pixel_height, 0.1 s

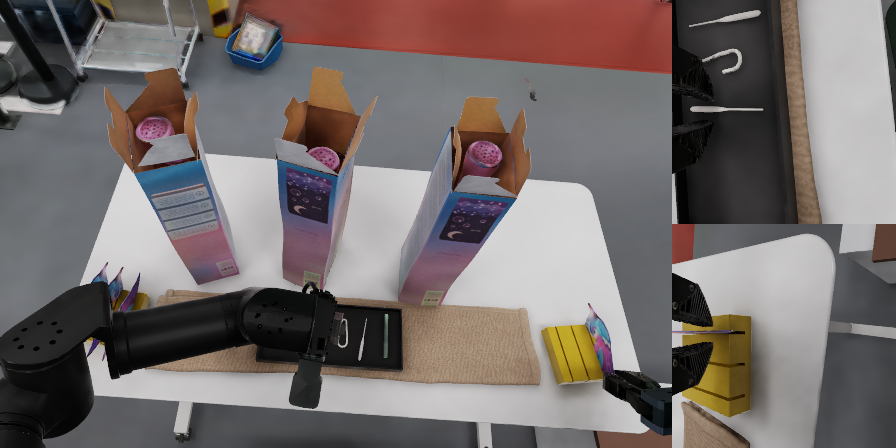R 584 878 190, -5 82 57, -100 0 -8, 15. L 19 906 287, 5 95 30, -99 0 17, 20. Camera 937, 5 86 50, 100 -5 0

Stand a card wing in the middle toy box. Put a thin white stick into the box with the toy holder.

R612376054500501500485 L322326029500500500480
